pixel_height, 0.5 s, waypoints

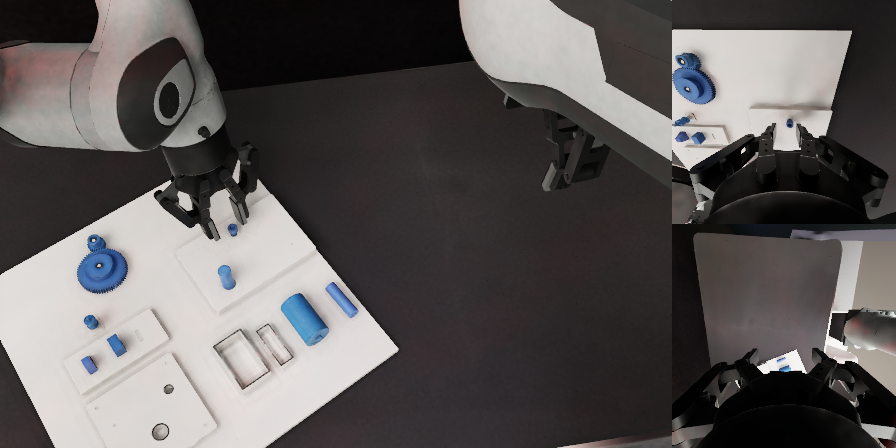R 173 482 381, 1 100 2, 23 2 -97, 85. L -143 739 459, 14 97 -21, 80 1 60, 32. Camera 797, 0 85 52, 100 0 0

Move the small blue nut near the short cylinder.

R535140316500500500501 L229221045501500499500
